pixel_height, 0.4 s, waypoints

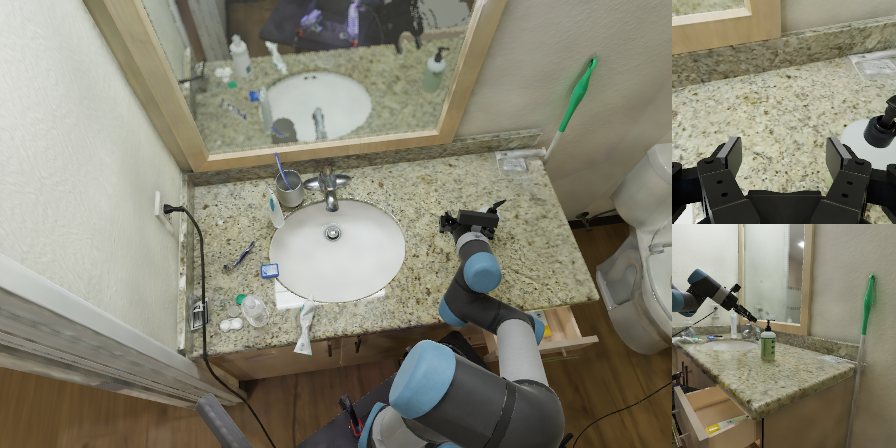R 343 1036 546, 10 59 80, 99 2 -13, 62. Camera 1213, 0 89 45, 100 0 0

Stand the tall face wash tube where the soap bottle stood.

R390186202478466500500
